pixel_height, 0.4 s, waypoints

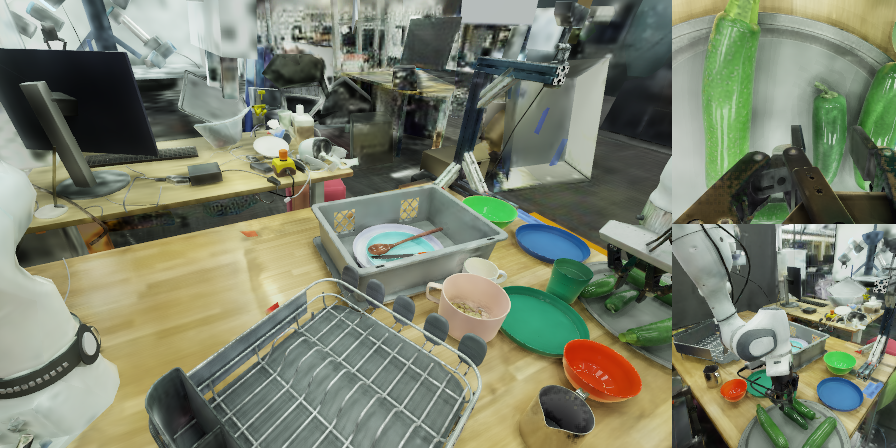R 633 480 512, 11 99 4, -41 1 91, 39. Camera 546, 1 54 84, 100 -2 0

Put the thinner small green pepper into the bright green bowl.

R619303021504498494501
